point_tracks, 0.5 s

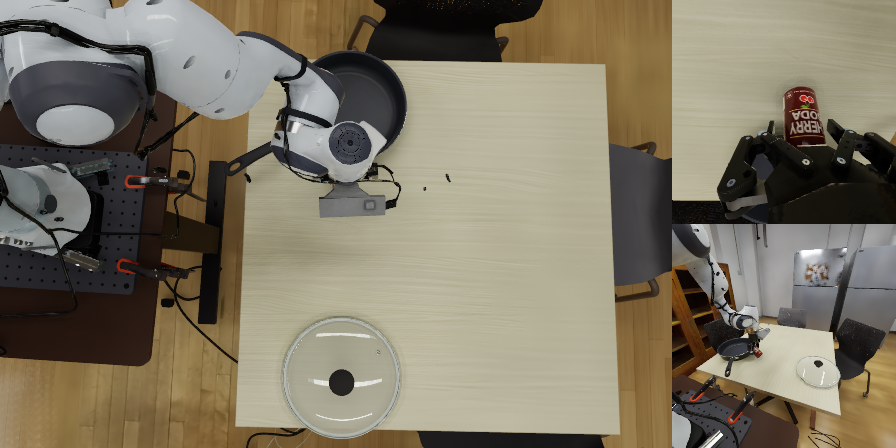R 20 -108 1067, -1 6 100, -100 5 -1, 87. Camera 1103, 0 -10 -99
0: (345.9, 169.0, 0.947)
1: (367.0, 177.3, 1.067)
2: (321.9, 179.7, 1.066)

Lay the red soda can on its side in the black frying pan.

0: (345.1, 168.6, 0.945)
1: (353.2, 177.6, 1.065)
2: (334.1, 178.6, 1.064)
